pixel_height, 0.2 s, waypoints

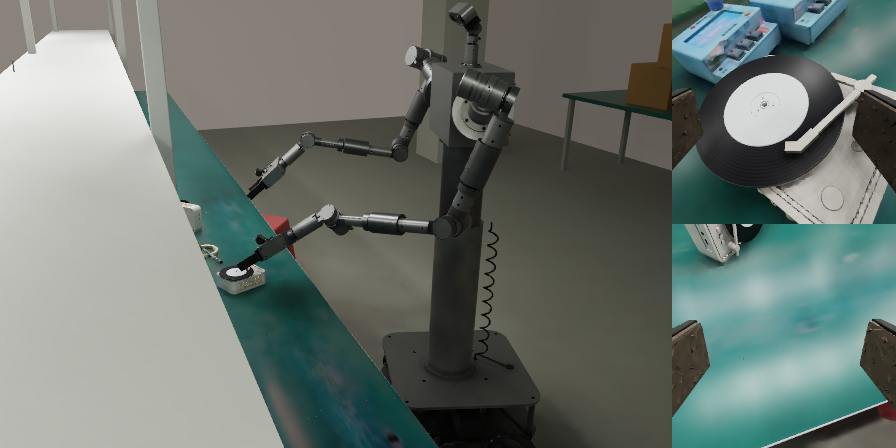R -326 717 2327, -74 67 -3, -4 0 100, 78. L -268 760 1737, -83 55 4, 19 21 96, 78. Base. Camera 835, 0 34 94, 100 0 0

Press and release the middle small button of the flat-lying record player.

R252192118 L247264073500501500500 B500500500
